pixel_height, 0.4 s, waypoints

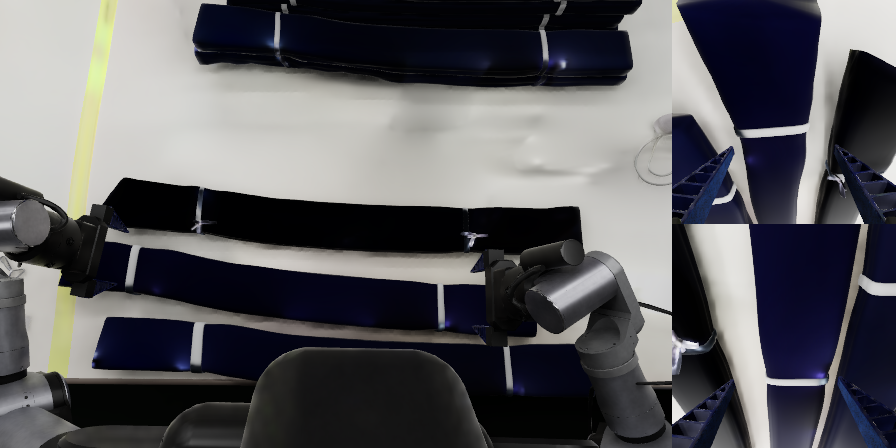R 268 905 71, -12 99 4, -3 4 -100, 103. L -434 906 153, 12 99 1, 13 -3 99, 103. Camera 1003, 0 97 24, 100 0 0

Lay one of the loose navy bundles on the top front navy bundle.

R476304091496504502500 L116260091496495499500
